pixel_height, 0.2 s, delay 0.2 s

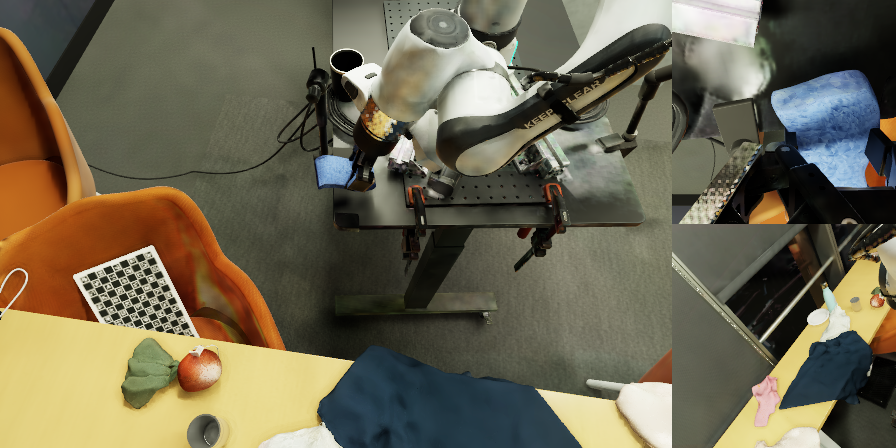R 26 678 455, -28 96 4, -13 0 -99, 53. Camera 899, -1 89 46, 100 1 0

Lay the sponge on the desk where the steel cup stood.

R356171223500501499460
